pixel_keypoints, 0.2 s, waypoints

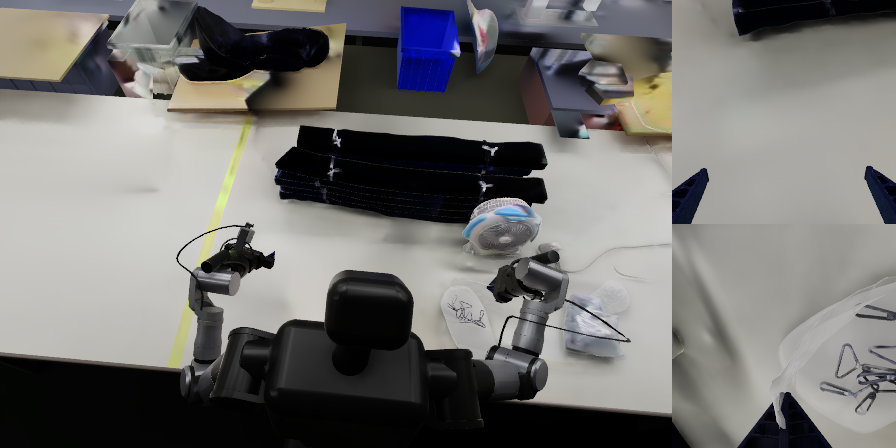R 527 219 1321, -6 28 96, -33 90 -29, 2. L -260 81 1305, 27 -30 91, 94 30 -17, 103. Camera 1343, 1 -55 -84

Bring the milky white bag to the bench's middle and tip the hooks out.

R642569518627576515627581517
